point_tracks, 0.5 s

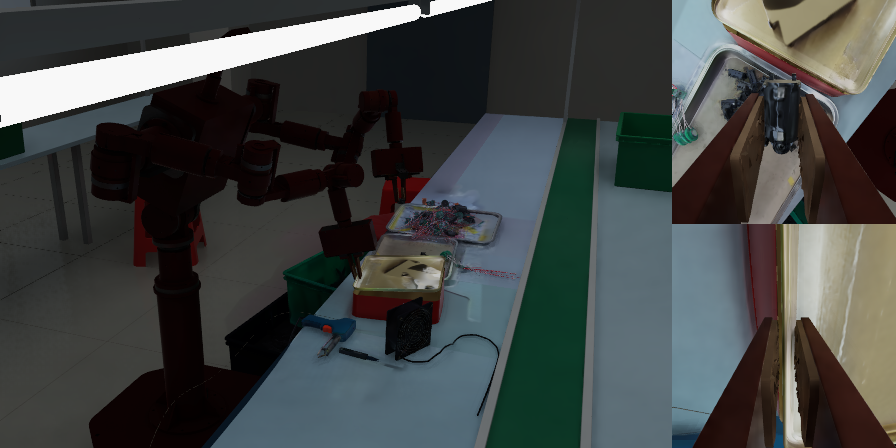R 57 134 1886, 24 93 29, 95 -16 -27, 6. L 187 -78 2011, 9 100 1, -97 9 -24, 14. Camera 861, 0 -94 -34
0: (346.9, 232.6, 1.852)
1: (352.5, 274.0, 1.890)
2: (361.6, 272.7, 1.883)
10: (396.6, 156.0, 2.009)
11: (394.8, 197.7, 2.006)
12: (405.7, 196.7, 2.015)

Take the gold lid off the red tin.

0: (343.1, 210.2, 1.785)
1: (349.7, 253.6, 1.821)
2: (356.9, 252.7, 1.815)
10: (396.6, 156.0, 2.009)
11: (397.0, 197.5, 2.008)
12: (403.5, 196.9, 2.013)
